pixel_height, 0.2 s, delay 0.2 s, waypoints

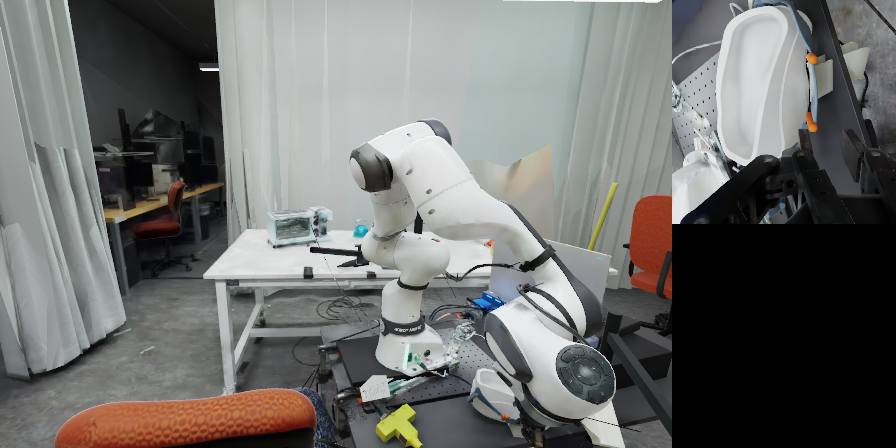R 392 545 583, 19 76 62, -15 65 -75, 28. Camera 665, 0 22 97, 100 0 0

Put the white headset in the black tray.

R522418079500501500493
